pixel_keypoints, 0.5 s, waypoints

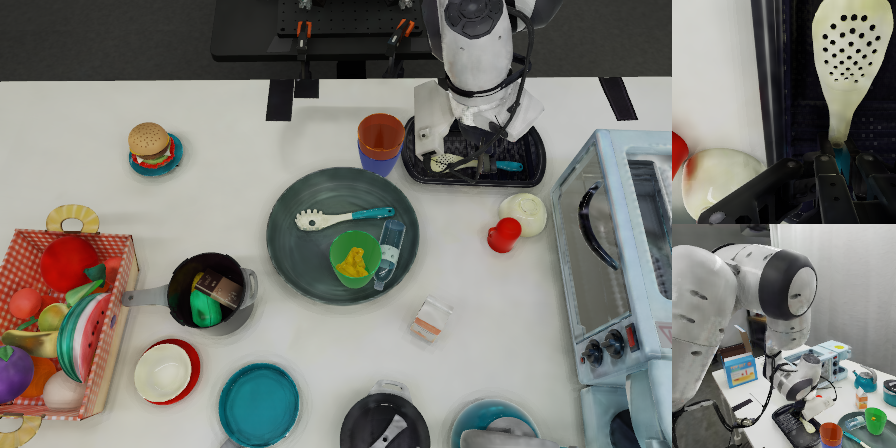R 268 -107 873, 30 43 85, 5 -90 44, 11. Camera 756, -1 -45 -89

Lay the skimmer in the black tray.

R645345504649414506648400501
